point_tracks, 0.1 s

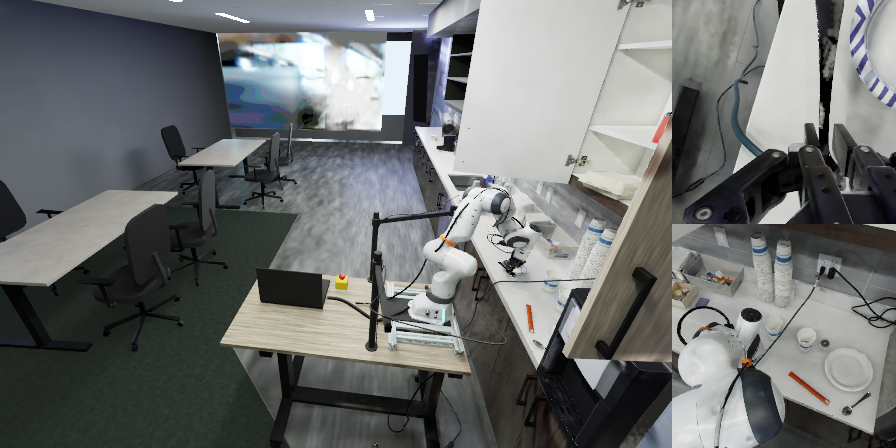R 1046 279 1892, -4 75 66, 99 -7 14, 17. Camera 1191, 0 -89 -46
0: (517.9, 256.8, 1.812)
1: (506.6, 270.6, 1.889)
2: (512.3, 270.1, 1.894)

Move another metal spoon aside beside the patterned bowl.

0: (512.3, 256.0, 1.849)
1: (503.1, 269.5, 1.927)
2: (506.3, 269.4, 1.929)
